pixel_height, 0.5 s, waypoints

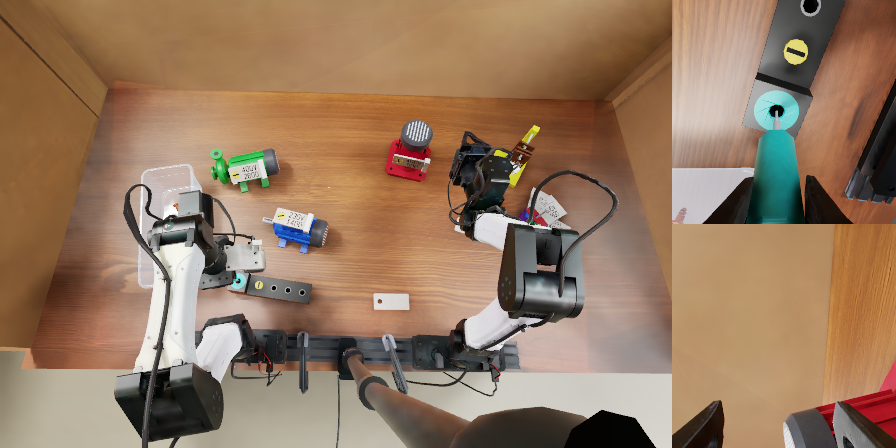R 305 764 503, -1 25 97, -6 97 -25, 53. L -250 791 193, 0 100 0, 19 0 -98, 22. Camera 930, -1 93 36, 100 1 0

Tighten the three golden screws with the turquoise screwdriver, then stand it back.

R464144166500500500501 L227273137501500500478
